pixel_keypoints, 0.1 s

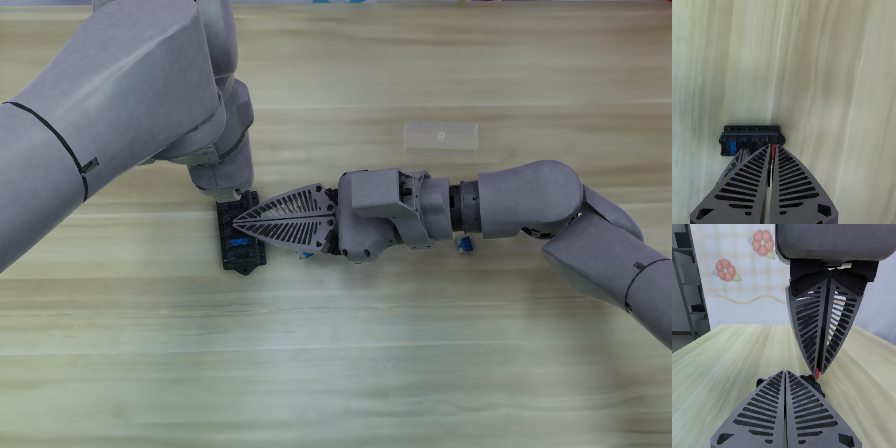R -104 0 765, -97 7 24, -1 -96 26, 0. L -122 -43 759, -2 25 97, -15 -96 25, 4. Base. Camera 786, 2 -26 -96

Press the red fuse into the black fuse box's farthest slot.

R510489500411513500412488500 L380386504395431502396454504 B500500500
